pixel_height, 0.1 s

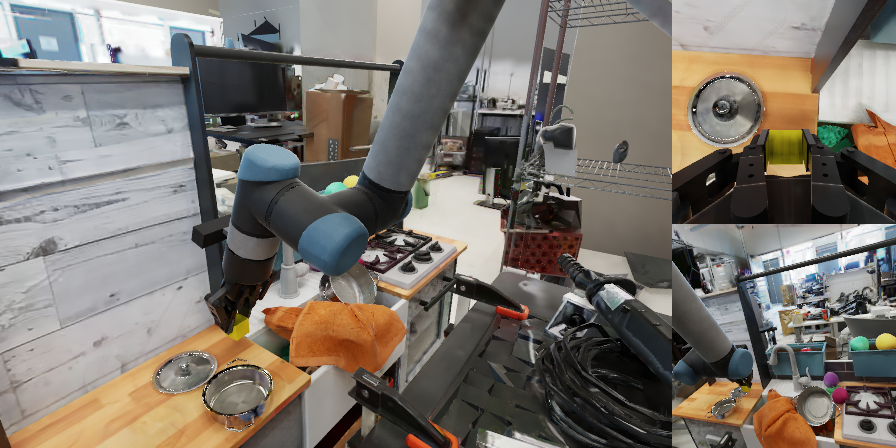R -168 362 541, -29 94 19, 55 0 83, 27. Camera 550, 0 34 94, 100 0 0

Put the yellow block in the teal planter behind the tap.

R237317189500501500473
